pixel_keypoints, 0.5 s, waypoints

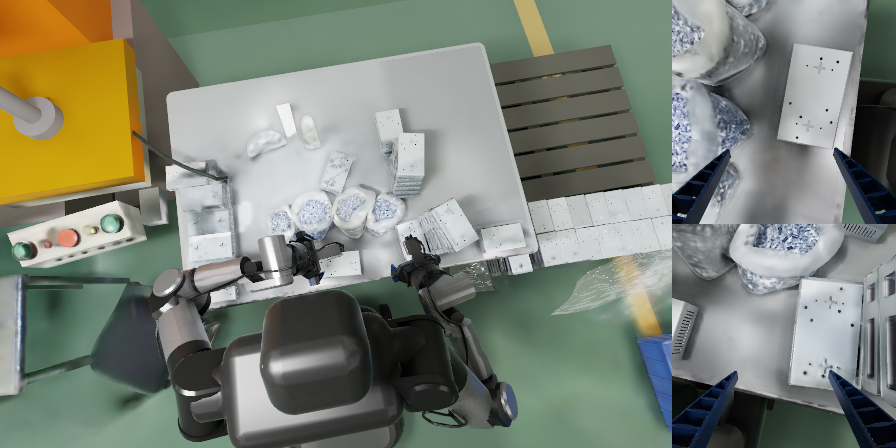R 227 117 1107, -15 -20 97, 92 -38 6, 91. L -60 102 1088, 32 2 95, 28 95 -11, 101. Camera 1184, -1 -17 -99

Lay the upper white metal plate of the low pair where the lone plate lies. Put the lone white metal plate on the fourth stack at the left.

R595579518568570520597558517 L488557523501587519497531525
